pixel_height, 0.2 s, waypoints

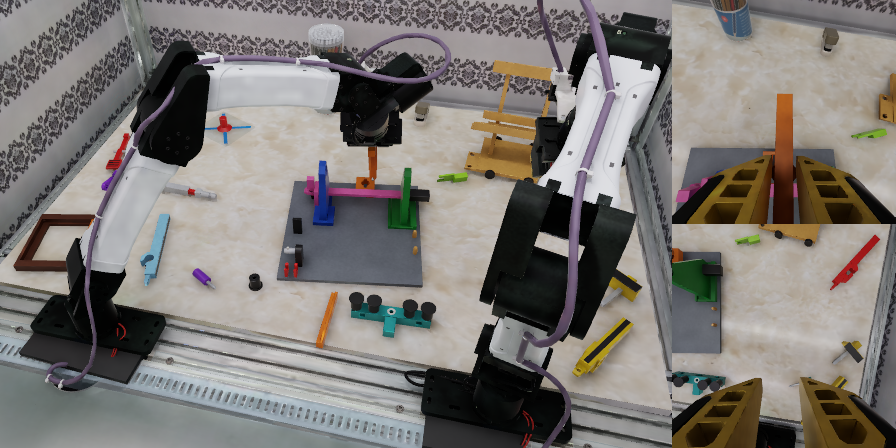R 302 506 614, 3 91 41, 100 -1 -6, 25. L 62 605 846, 9 70 71, 100 -5 -7, 16. Camera 755, 0 70 71, 100 1 0

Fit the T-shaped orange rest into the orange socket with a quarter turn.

L367138141499500506485
